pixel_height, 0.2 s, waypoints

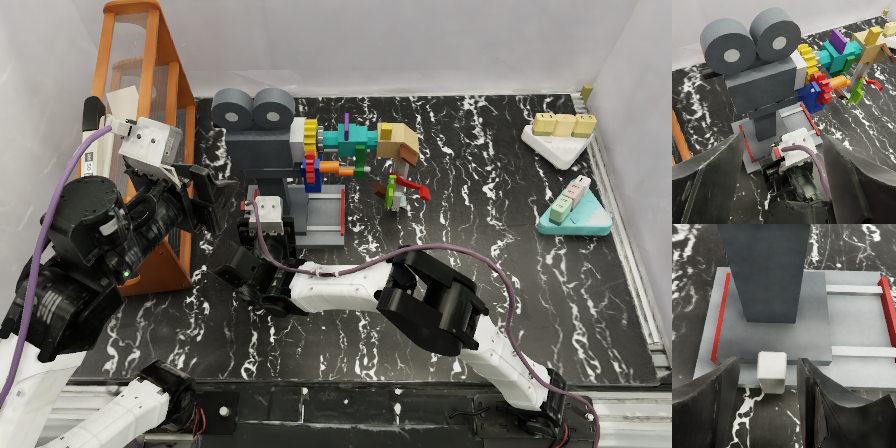R -148 840 501, 2 26 97, 100 0 -2, 43. L -189 541 407, 41 14 90, 91 -5 -41, 59. Camera 921, -3 85 52, 100 4 0

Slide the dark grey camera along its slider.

R275230081500499500501 L210176381500500500499
